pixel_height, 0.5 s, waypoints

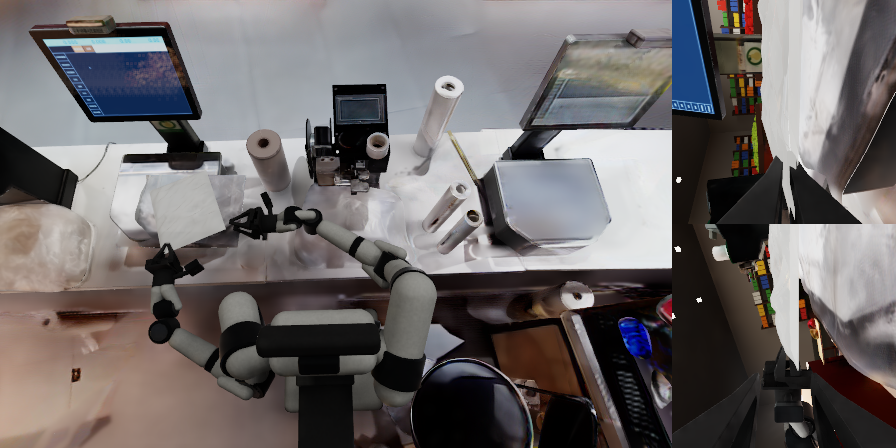R -319 985 367, -100 6 -1, 6 98 -19, 35. L -520 991 301, -16 18 97, 6 98 -17, 3. Camera 1208, -1 94 35, 100 1 0

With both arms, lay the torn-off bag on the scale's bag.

R252224220499500499501 L177249185513492506497
